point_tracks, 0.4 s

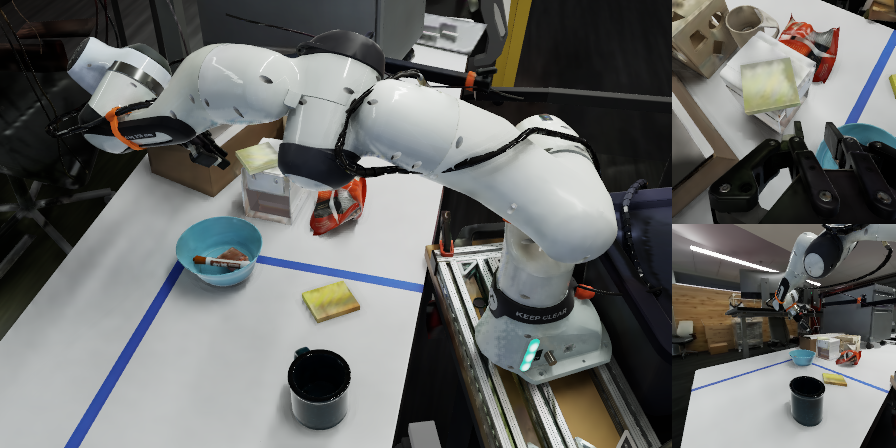R -233 -133 1337, 59 45 68, 29 66 -69, 30. Camera 987, 0 -75 -66
0: (177.6, 126.4, 1.256)
1: (219.6, 151.3, 1.354)
2: (223.9, 166.0, 1.319)

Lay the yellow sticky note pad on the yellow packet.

0: (185.1, 112.5, 1.264)
1: (224.6, 134.3, 1.368)
2: (233.4, 146.7, 1.334)
